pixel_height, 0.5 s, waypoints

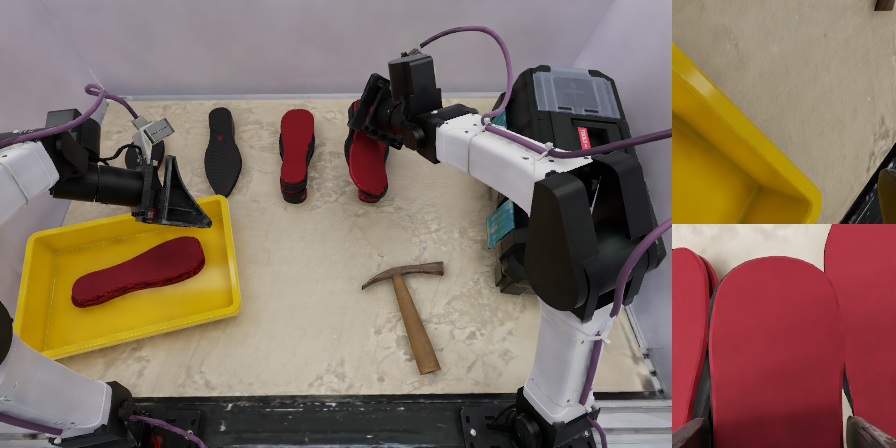R 60 556 533, -28 58 77, 87 49 -5, 58. L -239 551 317, 78 59 22, 63 -68 -37, 89. Camera 694, 0 87 49, 100 0 0

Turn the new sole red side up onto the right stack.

R374116102502497445460 L151245123508538536501
